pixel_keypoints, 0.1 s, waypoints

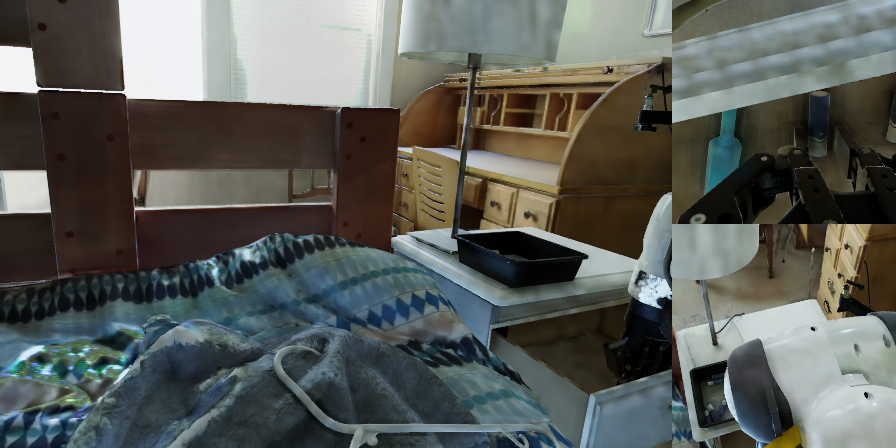R 503 280 781, -7 95 32, -98 -1 -19, 27. Camera 359, 4 -97 -25

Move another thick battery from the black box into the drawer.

R818616485811710486785712484
